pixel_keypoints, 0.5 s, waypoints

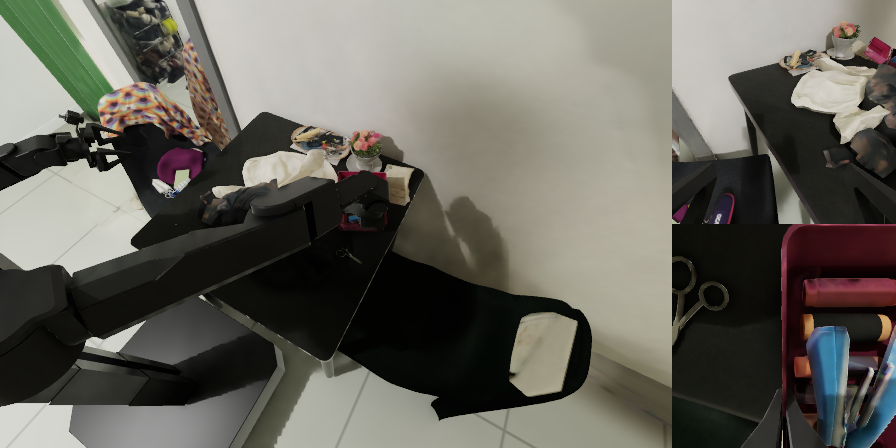R 95 7 884, -7 48 88, 4 -88 48, 2. L -615 -229 843, 81 -23 53, 51 72 -46, 92. Camera 805, 0 -52 -85

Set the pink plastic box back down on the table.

R535475511528509511528504506 L234386502292399501284362504
